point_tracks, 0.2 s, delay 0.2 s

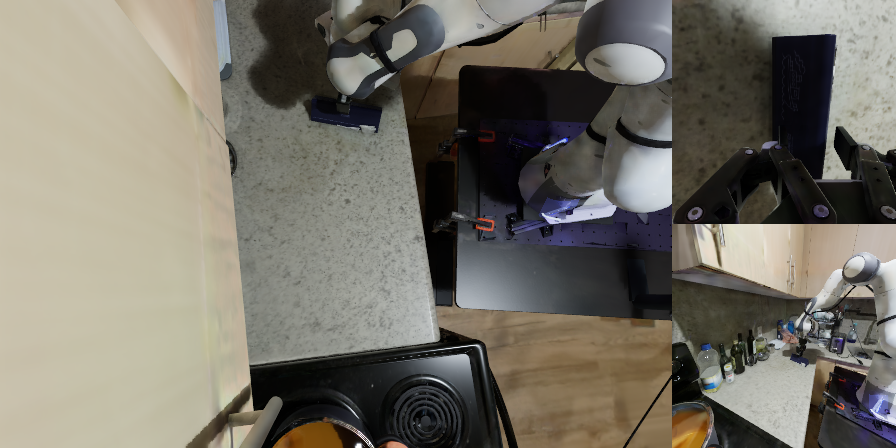R 24 -282 1028, -4 34 94, -19 92 -34, 46. Camera 1036, 0 -15 -99
0: (349.9, 66.5, 0.916)
1: (348.9, 89.8, 1.040)
2: (343.7, 113.5, 1.017)

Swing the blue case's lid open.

0: (350.2, 69.1, 0.915)
1: (349.3, 92.6, 1.039)
2: (344.3, 116.3, 1.016)
